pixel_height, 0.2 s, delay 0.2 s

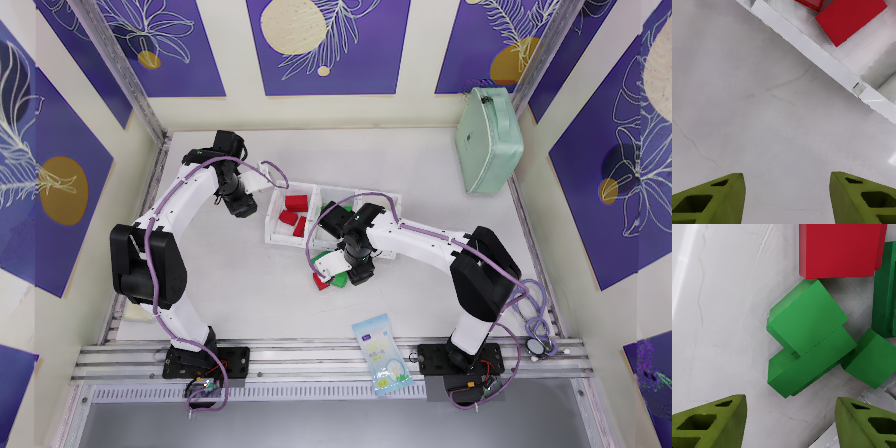R 33 869 373, -8 100 4, -44 -7 90, 42. L -248 810 541, 5 96 28, 48 22 -85, 40. Camera 946, -1 86 50, 100 1 0

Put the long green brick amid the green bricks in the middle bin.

R355268065493581511499 L245202136500500500501
